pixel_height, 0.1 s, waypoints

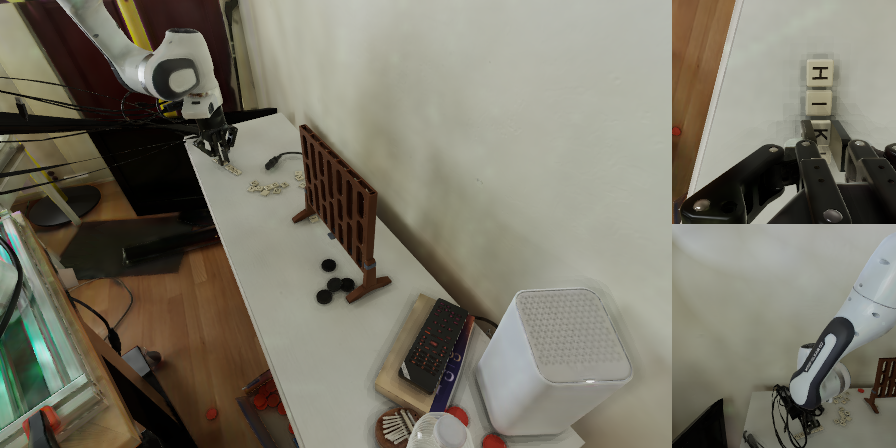R -353 546 858, 0 100 0, 69 0 73, 18. Camera 568, -2 69 72, 100 3 0

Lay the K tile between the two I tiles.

R224160018500500500482
